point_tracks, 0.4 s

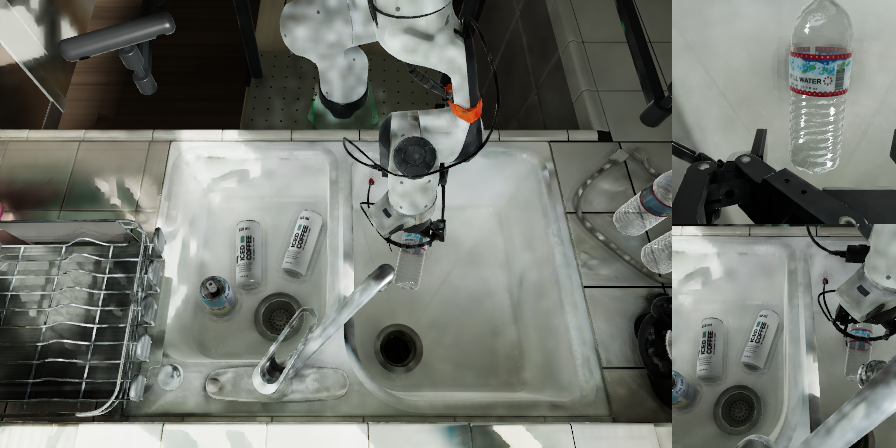R 169 34 1032, 11 42 90, 96 19 -20, 88. Camera 839, 0 -41 -91
0: (412.1, 216.1, 0.923)
1: (386.6, 234.1, 1.043)
2: (433.4, 243.5, 1.021)

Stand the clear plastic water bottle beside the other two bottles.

0: (414.0, 218.2, 0.931)
1: (388.9, 236.3, 1.050)
2: (435.5, 245.3, 1.028)
